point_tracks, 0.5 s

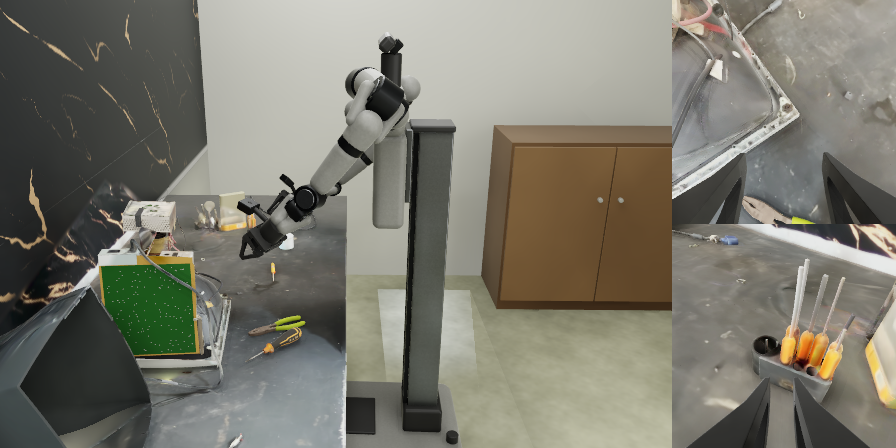R -232 -43 2314, -82 44 -37, -54 -38 75, 14. L -222 72 1663, -62 53 57, 50 -30 82, 49. Base. Camera 842, 0 -94 -34
0: (299.4, 197.6, 2.359)
1: (273.5, 213.6, 2.301)
2: (269.1, 210.2, 2.327)
10: (276.1, 227.5, 1.594)
11: (257.5, 247.8, 1.691)
12: (241.3, 256.7, 1.635)
base: (0.000, 0.000, 0.000)

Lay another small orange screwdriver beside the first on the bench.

0: (298.3, 198.2, 2.385)
1: (271.1, 210.2, 2.324)
2: (267.2, 207.4, 2.352)
10: (276.0, 227.5, 1.594)
11: (257.6, 247.8, 1.692)
12: (241.1, 256.7, 1.635)
